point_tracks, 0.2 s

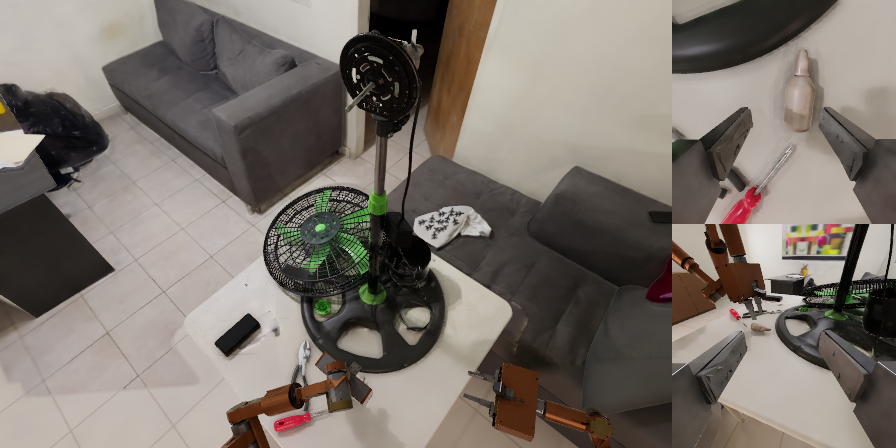R 353 422 951, -90 -16 42, 39 -72 57, 50. L 36 469 1060, 13 51 85, 78 48 -41, 46. Base. Head 0 60. Camera 1187, -2 -63 -78
0: (521.8, 401.8, 0.901)
1: (468.5, 398.7, 0.931)
2: (473.3, 372.5, 0.971)
10: (343.9, 378.5, 0.958)
11: (357.6, 392.1, 1.046)
12: (339.6, 377.3, 1.073)
base: (0.000, 0.000, 0.000)
head: (0.000, 1.050)

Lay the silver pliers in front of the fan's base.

0: (521.9, 401.8, 0.901)
1: (468.6, 398.8, 0.931)
2: (473.4, 372.4, 0.971)
10: (309.6, 360.6, 0.990)
11: (325.1, 370.0, 1.088)
12: (304.3, 364.5, 1.100)
head: (0.000, 1.047)
